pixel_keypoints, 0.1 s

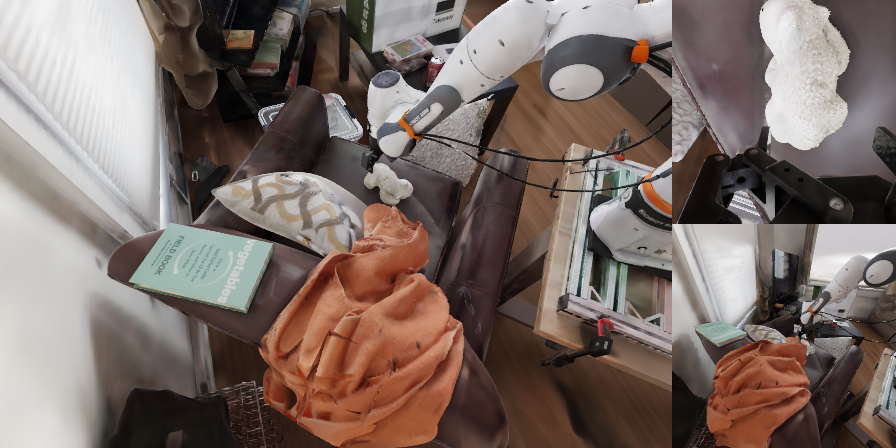R 147 -199 1154, 8 45 89, -75 62 -25, 89. Camera 1047, 0 -51 -86

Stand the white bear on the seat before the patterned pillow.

R553351433566377438540407439
